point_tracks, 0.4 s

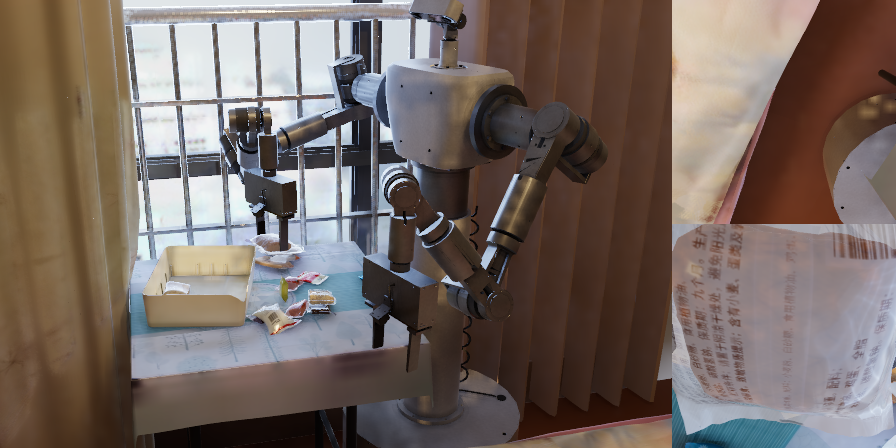R -162 42 1935, 2 94 34, -65 -25 72, 88. L 112 244 1443, -3 94 34, -57 -30 77, 94. Camera 860, 0 -94 -34
0: (270.3, 195.6, 1.894)
1: (285.2, 246.2, 1.896)
2: (260.3, 235.1, 1.974)
10: (398.3, 295.2, 1.402)
11: (376.4, 340.1, 1.487)
12: (414.1, 365.6, 1.400)

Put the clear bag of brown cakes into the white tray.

0: (229.7, 199.3, 1.829)
1: (236.1, 253.3, 1.823)
2: (229.1, 238.3, 1.918)
10: (398.3, 295.3, 1.402)
11: (376.5, 340.1, 1.487)
12: (414.2, 365.7, 1.400)
